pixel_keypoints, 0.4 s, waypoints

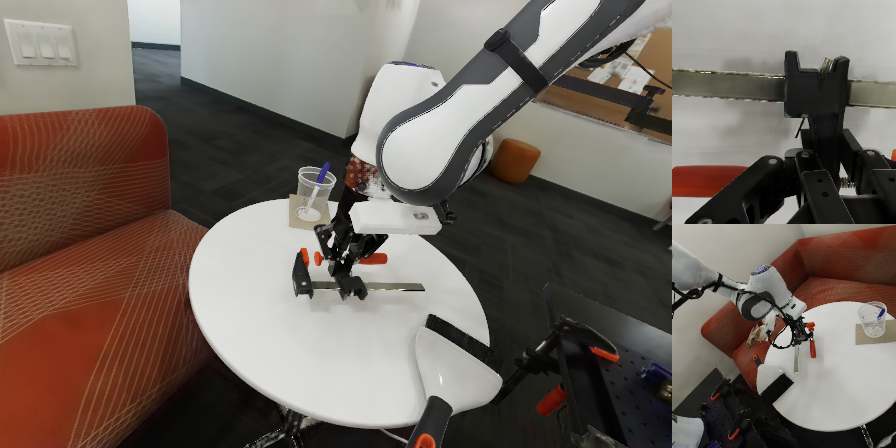R 7 80 590, -26 82 50, -90 -2 -43, 24. Camera 424, 25 -82 -51

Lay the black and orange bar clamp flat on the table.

R491497438480586429469580462
